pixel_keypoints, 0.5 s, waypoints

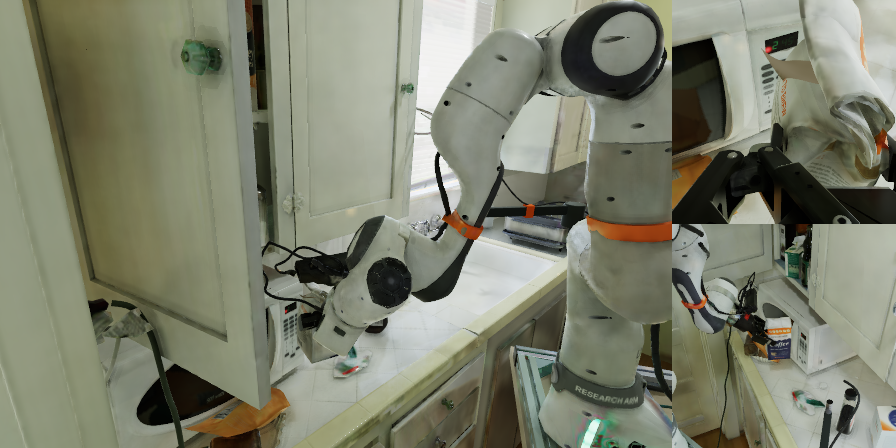R -30 212 841, -32 39 87, 91 -12 39, 60. Camera 684, 0 -95 -30

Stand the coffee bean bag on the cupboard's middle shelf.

R477471347451509380471505363
